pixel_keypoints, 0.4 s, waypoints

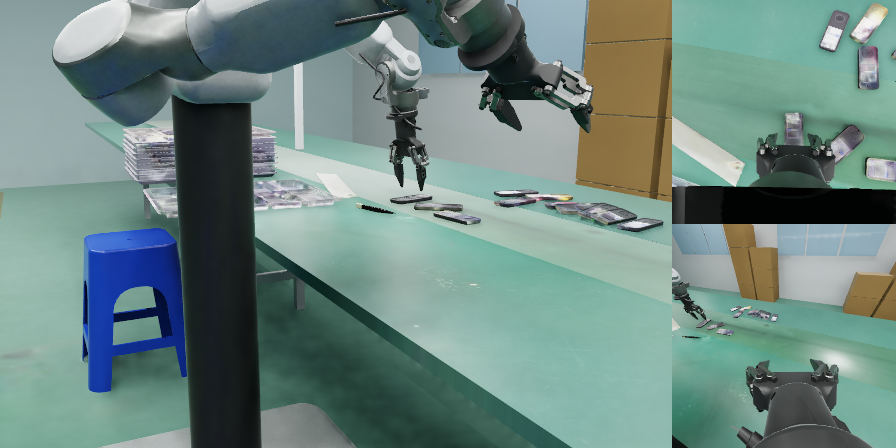R 267 -119 810, 58 43 69, 73 12 -68, 89. L 189 -96 1644, 14 94 32, 60 17 -78, 70. Camera 300, 0 -98 -22

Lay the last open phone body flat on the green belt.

L571346493590420491563414495
